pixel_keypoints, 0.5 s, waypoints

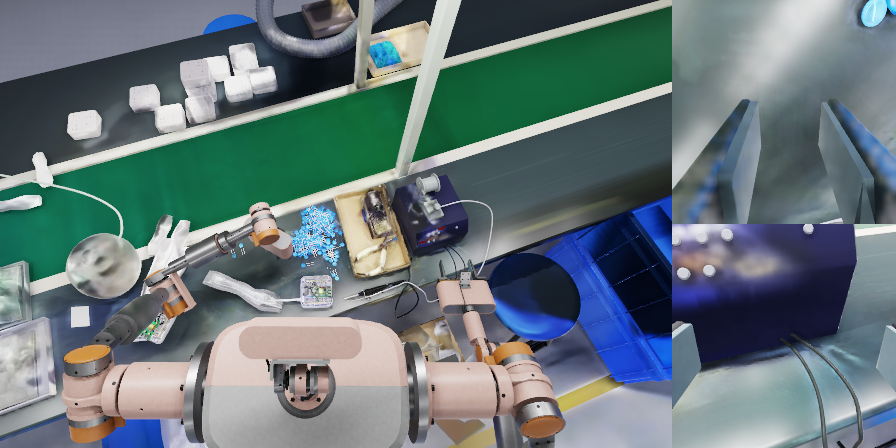R 358 123 1240, -2 -70 72, 100 -1 1, 78. L -194 92 1299, -1 43 90, 87 46 -21, 25. Camera 1269, 1 -43 -90

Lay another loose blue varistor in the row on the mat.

L462535496470567492462546500
